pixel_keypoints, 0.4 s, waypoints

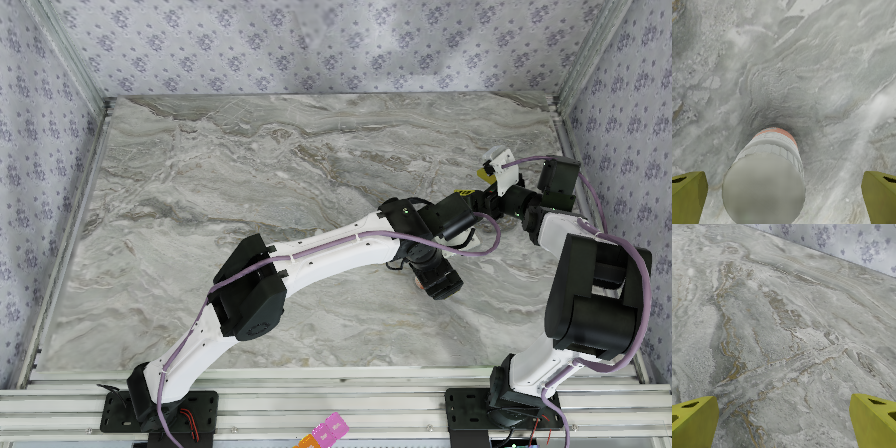R 266 -78 1003, -61 -36 71, 74 -58 34, 67. L 187 82 962, 36 32 88, 43 78 -46, 77. Camera 963, -1 -50 -87

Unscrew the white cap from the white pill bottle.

R686471500620458501647425499 L582537510610594508582530510
